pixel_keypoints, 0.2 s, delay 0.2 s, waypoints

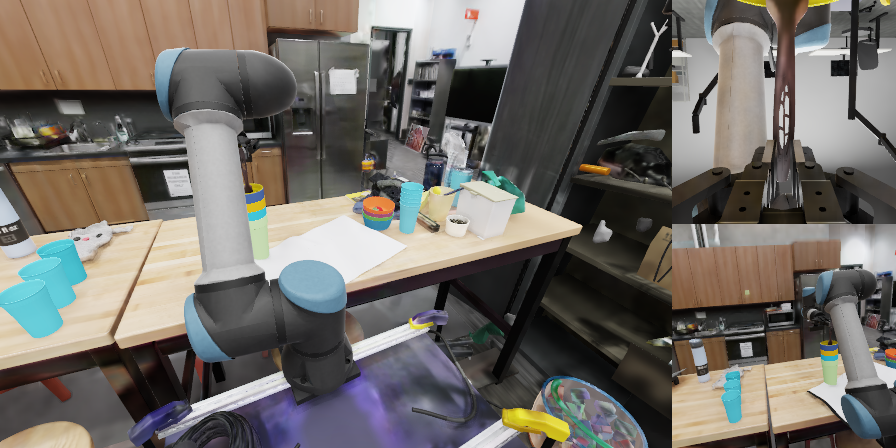R -251 -185 726, 42 53 -74, 91 -20 37, 10. Camera 520, 0 -88 -48

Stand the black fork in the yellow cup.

R403414545406439551414437546
